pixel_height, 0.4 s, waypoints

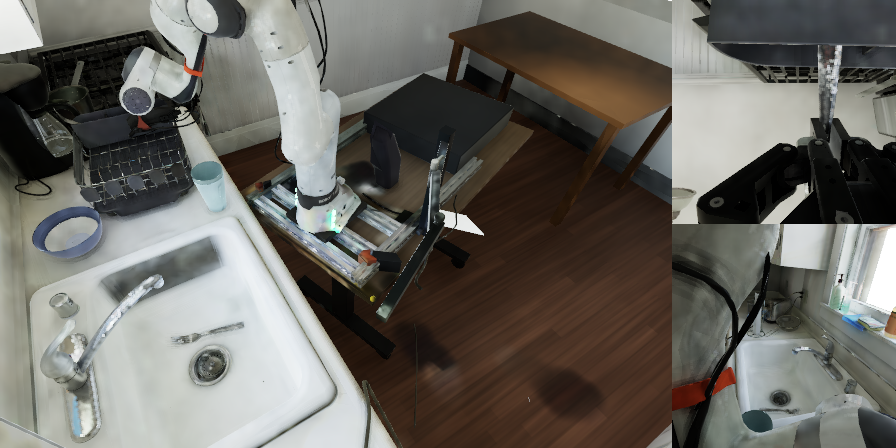R -663 659 1208, -41 36 84, -89 2 -45, 10. Camera 864, 0 74 67, 100 0 0

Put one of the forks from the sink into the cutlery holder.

R140099172502501503530
